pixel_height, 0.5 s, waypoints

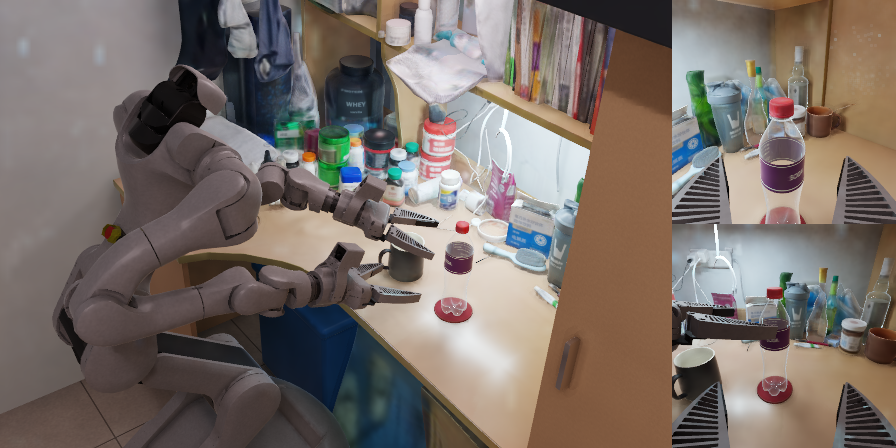R 136 1061 1324, 77 37 53, 57 -2 -82, 119. L 225 1043 1464, 94 31 -18, -18 0 -98, 119. Camera 1256, 0 56 83, 100 0 0

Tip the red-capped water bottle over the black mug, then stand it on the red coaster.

L432239212501500500501
